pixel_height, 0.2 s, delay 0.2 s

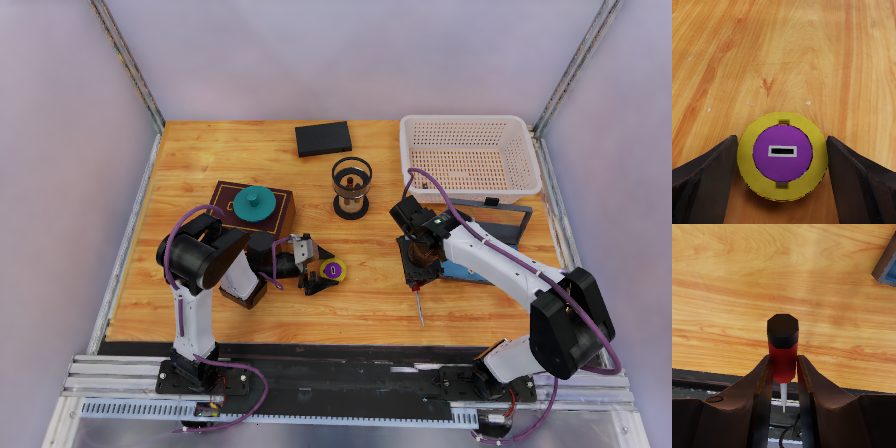R 165 886 371, -5 98 20, 99 2 14, 17. L -23 942 425, 97 17 16, 15 2 -99, 65. Camera 976, -1 86 50, 100 2 0

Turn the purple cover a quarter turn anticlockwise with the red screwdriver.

R397265137545503504483 L332273024493500503459
